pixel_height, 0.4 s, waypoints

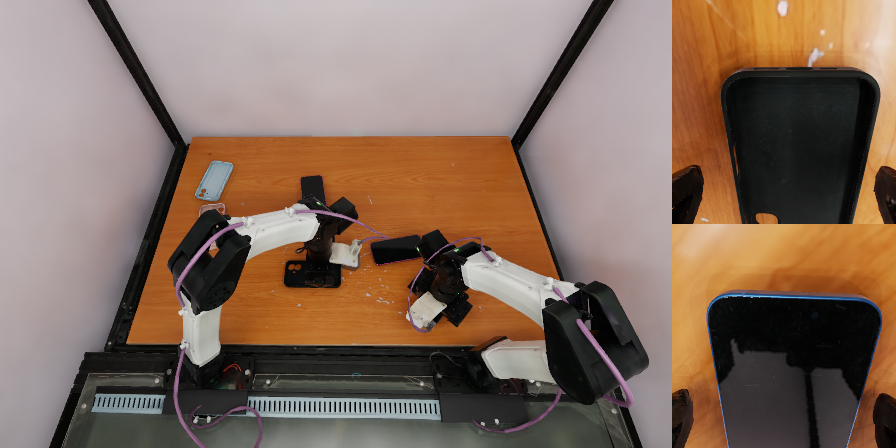R 231 833 276, 0 100 -1, -72 1 69, 89. L -52 822 371, -2 100 -1, -2 -1 -100, 88. Camera 857, -1 85 52, 100 2 0

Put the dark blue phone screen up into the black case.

R432304017500499500500 L279252068499500500470
